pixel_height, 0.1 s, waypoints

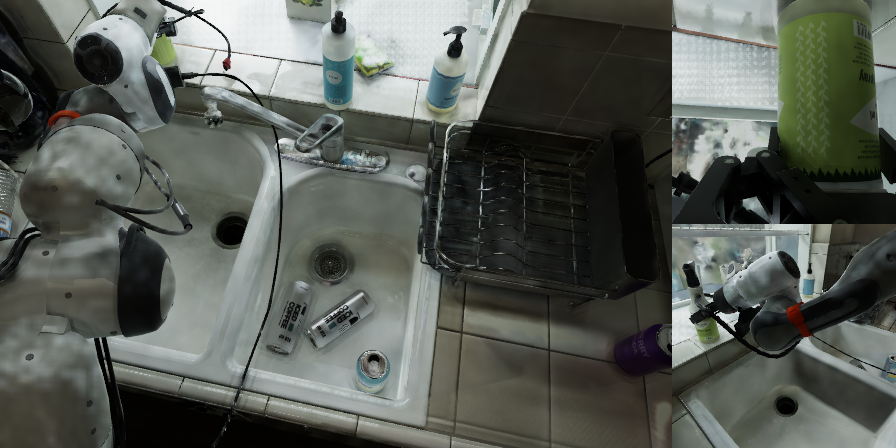R -390 647 816, -13 49 86, -99 0 -14, 67. Camera 828, 0 88 47, 100 0 0

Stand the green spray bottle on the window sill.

R148025177500500499460
